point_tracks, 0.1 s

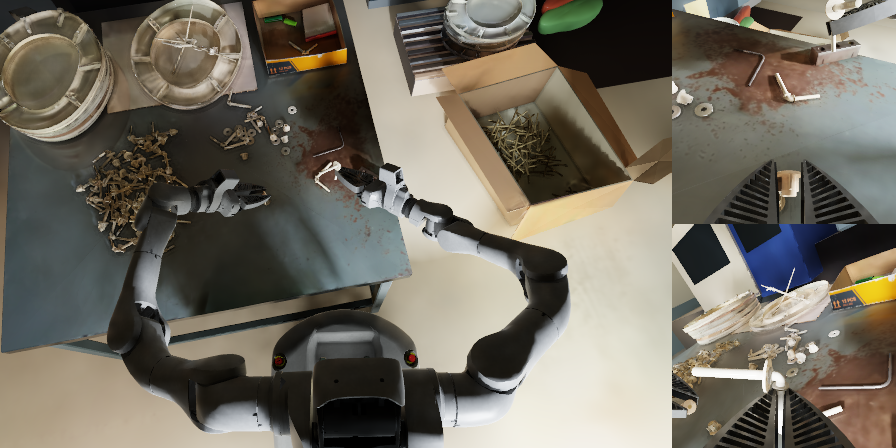R 11 -154 1409, -76 -44 47, 64 -46 61, 5. L -216 -90 1424, 65 -10 75, 53 77 -35, 21. Camera 1389, 0 -34 -94
0: (372.3, 188.2, 1.353)
1: (337.1, 173.4, 1.402)
2: (342.5, 170.1, 1.417)
10: (230.7, 196.2, 1.334)
11: (266.9, 199.0, 1.417)
12: (260.4, 188.7, 1.431)

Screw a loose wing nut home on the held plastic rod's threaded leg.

0: (372.3, 188.2, 1.353)
1: (337.6, 173.1, 1.403)
2: (341.9, 170.4, 1.416)
10: (245.4, 186.2, 1.293)
11: (278.6, 193.0, 1.385)
12: (272.6, 184.7, 1.398)
